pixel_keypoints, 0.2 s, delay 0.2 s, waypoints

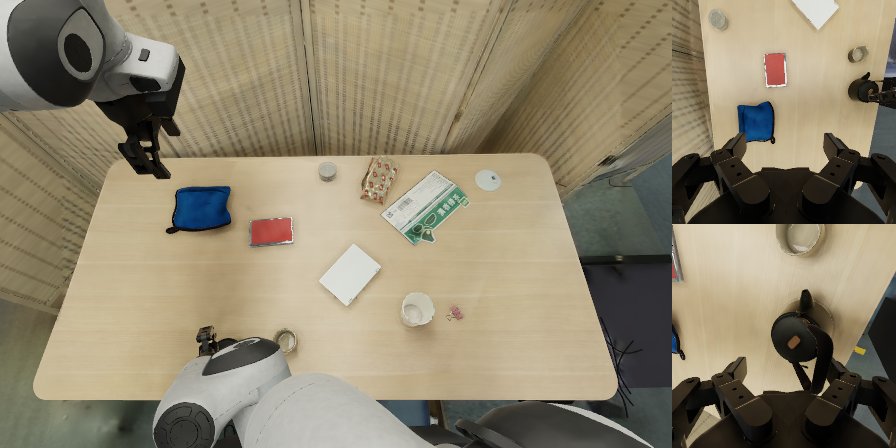R -256 284 706, -24 12 96, 20 98 -7, 85. L -289 -122 575, 2 44 90, 3 90 -44, 85. Camera 872, -2 -43 -90

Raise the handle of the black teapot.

R375719497379657498387728499 L294315499328432500340360499
